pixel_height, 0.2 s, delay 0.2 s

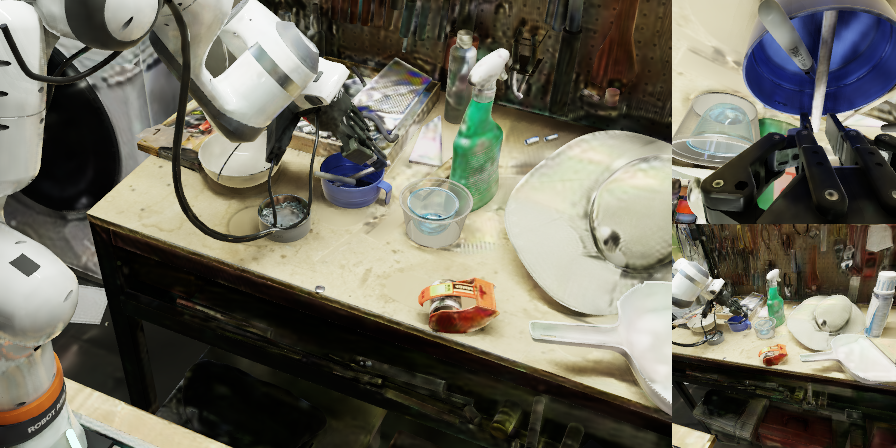R 69 875 1212, 64 77 1, -2 0 100, 20. Camera 939, 0 64 77, 100 0 0

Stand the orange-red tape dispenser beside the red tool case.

R389156105500500512560
